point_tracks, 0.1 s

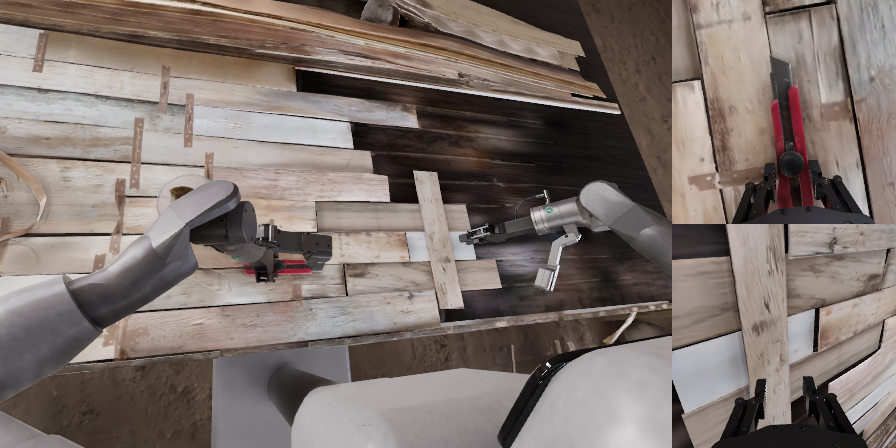R 303 35 782, -78 26 57, -62 -18 -76, 34. L -126 82 685, 10 33 94, 2 94 -33, 32. Camera 701, 29 -32 -90
0: (525.0, 225.9, 0.714)
1: (471.5, 241.1, 0.802)
2: (463.9, 237.6, 0.761)
10: (253.8, 249.5, 0.572)
11: (272.7, 278.0, 0.676)
12: (273.8, 252.4, 0.694)

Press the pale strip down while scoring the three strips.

0: (529.5, 224.6, 0.707)
1: (476.0, 240.5, 0.802)
2: (466.3, 235.7, 0.747)
10: (254.0, 250.2, 0.576)
11: (273.0, 274.7, 0.682)
12: (273.8, 256.3, 0.695)
